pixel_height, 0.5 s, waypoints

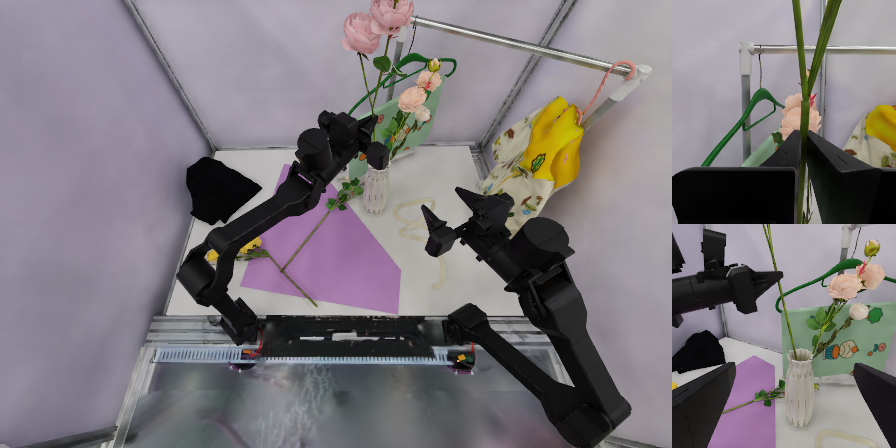R 206 464 313, -48 11 87, 87 1 49, 86. L 71 419 511, 66 -17 73, 74 1 -67, 2. Camera 855, -3 87 49, 100 3 0

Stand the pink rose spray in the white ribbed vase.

R442201390498500499500 L375126408497500502498
